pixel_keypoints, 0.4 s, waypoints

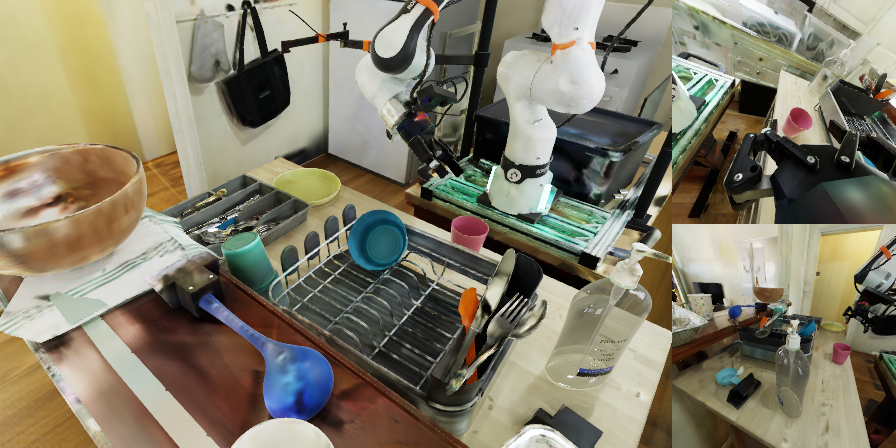R 256 -104 943, 54 79 -28, -58 12 -81, 89. Camera 611, 0 -82 -57

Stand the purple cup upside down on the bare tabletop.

R590419578635467517597471564
